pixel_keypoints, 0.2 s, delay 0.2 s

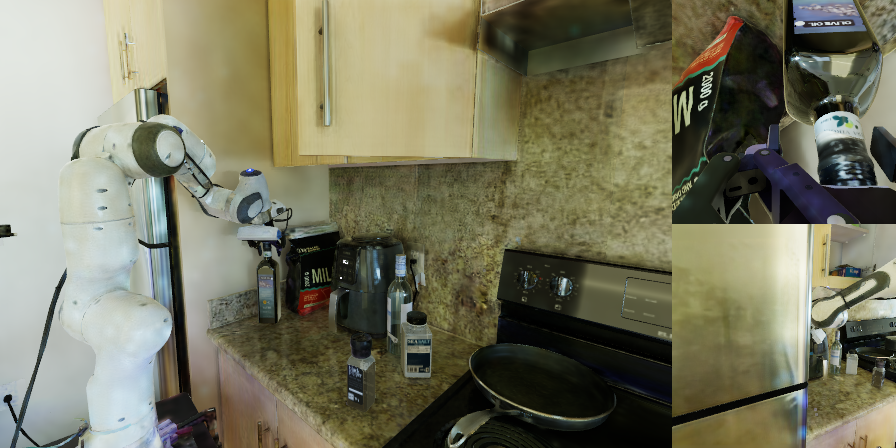R -250 112 1247, 6 80 59, -99 -1 12, 68. Camera 546, -1 -99 -14

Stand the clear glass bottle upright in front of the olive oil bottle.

R426491470448531471419531473
